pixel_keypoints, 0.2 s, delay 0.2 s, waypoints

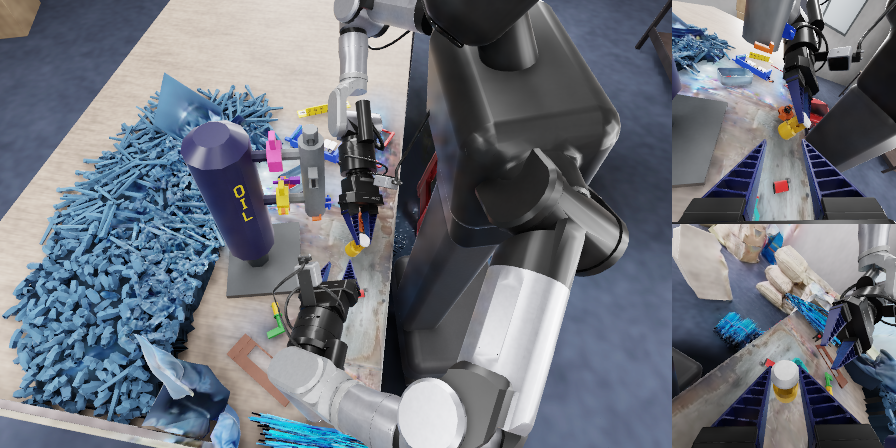R 65 39 874, 13 97 -18, -75 -2 -66, 34. L 7 88 820, 21 -64 74, 92 -13 -37, 47. Camera 887, 0 -53 -85

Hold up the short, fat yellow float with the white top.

R520451499531525487524525513 L493623527522564531491556518
